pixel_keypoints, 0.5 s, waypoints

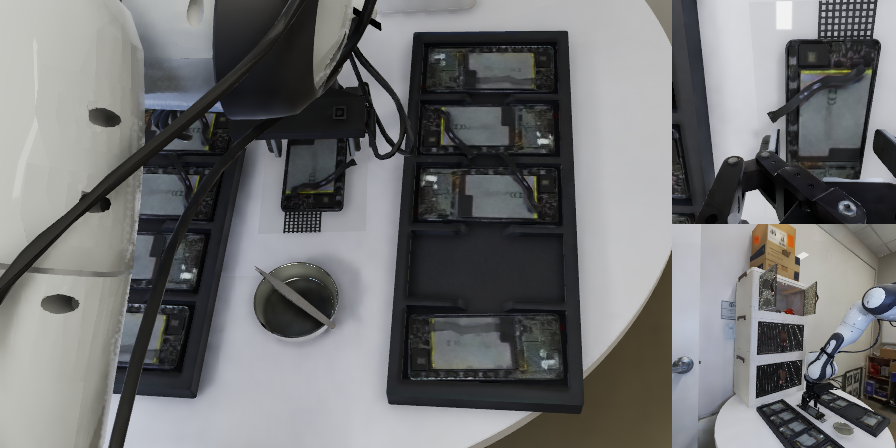R -23 -86 1081, 12 54 83, -99 2 14, 82. Camera 864, -12 -54 -83

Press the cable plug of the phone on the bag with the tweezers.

R447285403499379422430402409
